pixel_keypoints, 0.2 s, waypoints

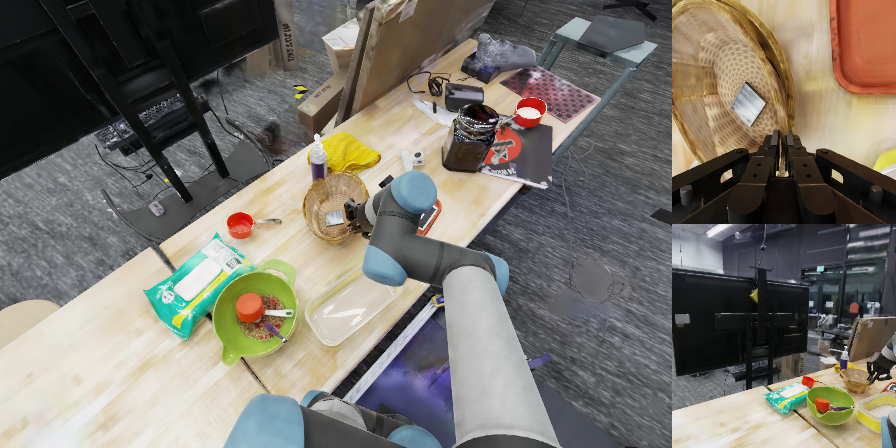R 47 8 792, -31 22 92, 66 75 4, 4. Camera 771, 0 -52 -86

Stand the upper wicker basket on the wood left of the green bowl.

R543471406518488420523496420
